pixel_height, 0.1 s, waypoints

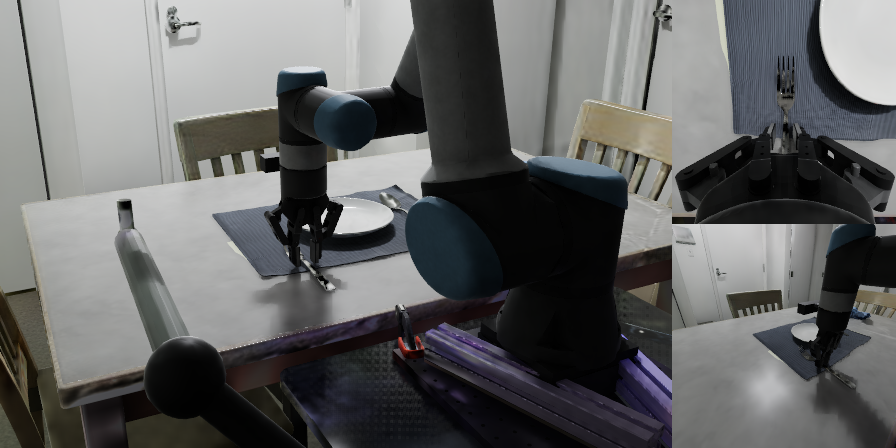R -53 476 1099, 0 100 0, 90 0 43, 26. Camera 504, 0 36 93, 100 0 0

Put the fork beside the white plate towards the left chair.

R306255024500500500499
